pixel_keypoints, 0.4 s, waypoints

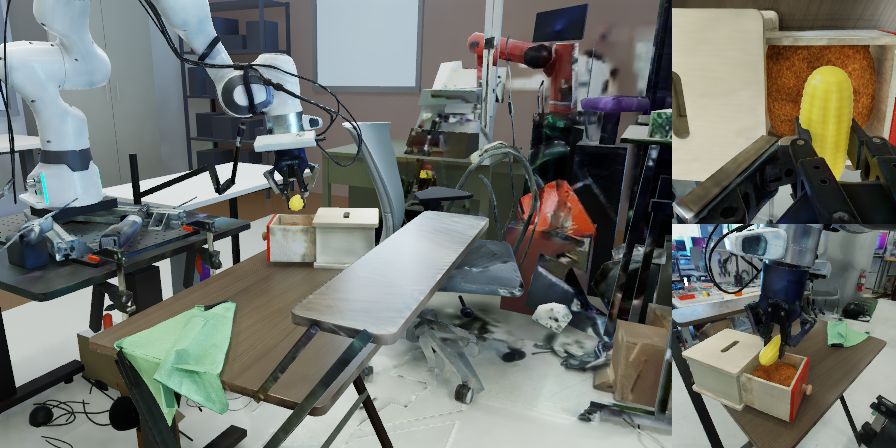R -95 -50 1268, 12 96 26, -99 10 9, 29. Camera 418, 0 -97 -26

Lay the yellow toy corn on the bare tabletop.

R449387498460461499451463497
